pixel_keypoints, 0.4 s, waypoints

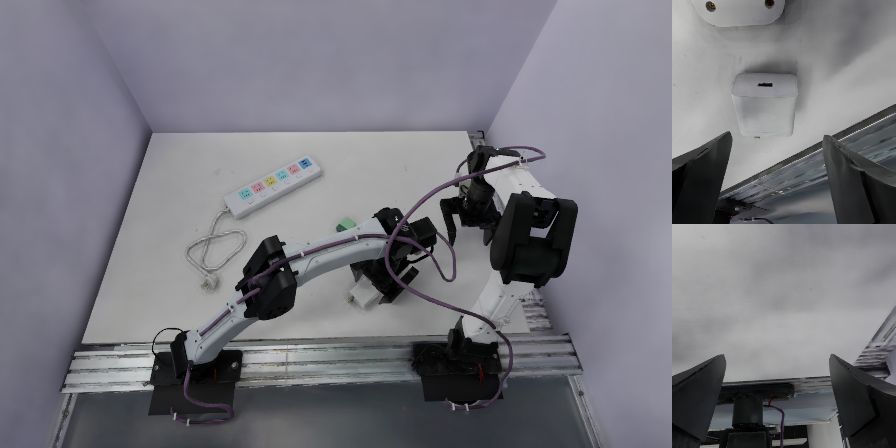R 349 42 891, 5 59 80, 100 -5 -3, 87. L 88 156 829, 1 49 87, 70 62 -35, 77. Camera 857, 2 -51 -86

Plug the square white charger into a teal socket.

R648478502614528488654525496 L539568492546617492520578490
